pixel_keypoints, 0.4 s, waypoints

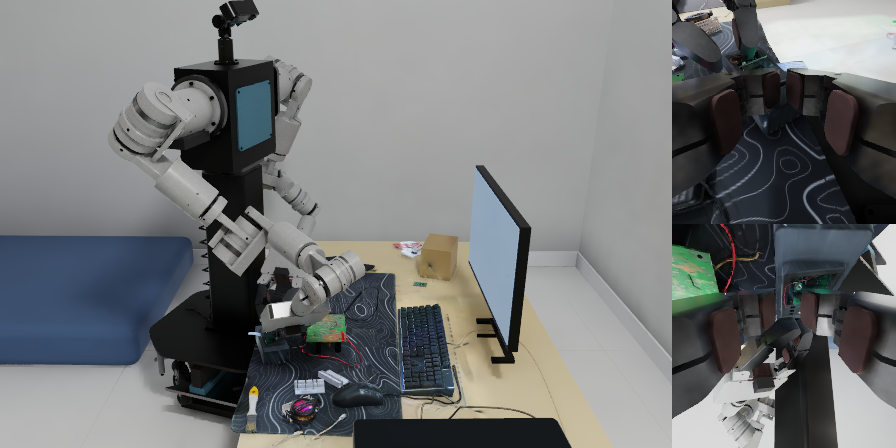R -155 297 1800, -25 35 90, -95 7 -29, 36. L -201 281 1867, -27 72 -64, -94 -6 33, 21. Camera 962, 0 -94 -34

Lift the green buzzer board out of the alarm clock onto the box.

R454649498457657500434662498 L444596500424644502438647500
